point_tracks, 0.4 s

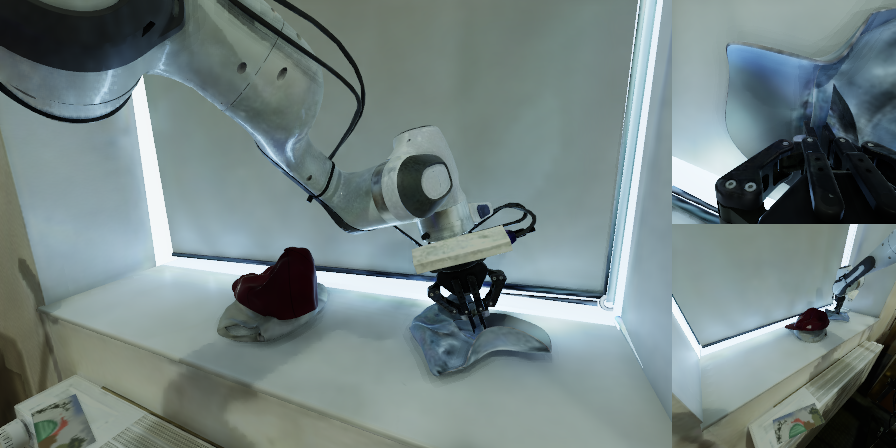R 246 173 573, 34 93 11, -90 30 32, 11. Camera 339, -5 -98 -21
0: (456.9, 260.2, 0.560)
1: (487.5, 322.2, 0.568)
2: (468.8, 325.8, 0.578)

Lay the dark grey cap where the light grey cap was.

0: (457.9, 235.9, 0.553)
1: (485.7, 299.7, 0.562)
2: (473.6, 302.3, 0.569)
